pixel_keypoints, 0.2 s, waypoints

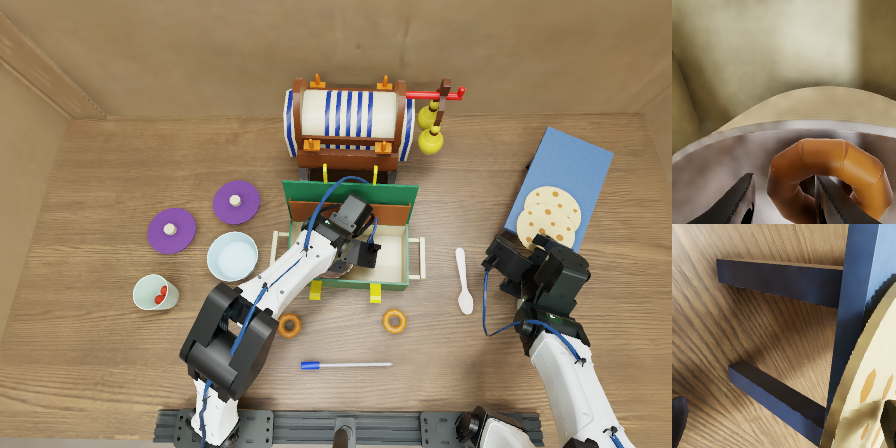R 411 66 763, 40 -40 83, 29 -80 -52, 92. L -9 61 870, -3 12 99, -17 98 -13, 29. Camera 869, -3 -33 -94

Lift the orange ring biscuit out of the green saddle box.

R701590480683568481713511480 L497533500494551500498525499
